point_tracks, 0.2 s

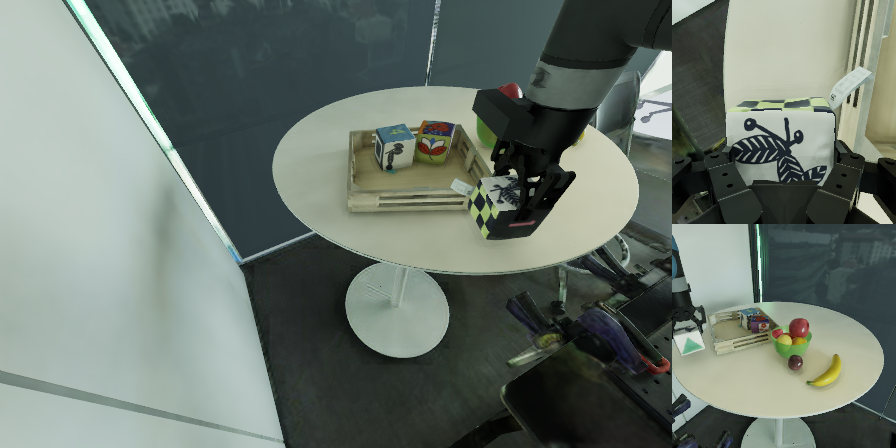R 278 -41 402, 9 69 72, 1 -72 69, 67. Camera 379, -9 -69 -72
0: (545.2, 126.6, 0.316)
1: (520.8, 217.3, 0.372)
2: (495.5, 182.4, 0.432)

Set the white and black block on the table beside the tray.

0: (536.4, 144.3, 0.334)
1: (508.5, 219.4, 0.403)
2: (495.9, 200.7, 0.436)
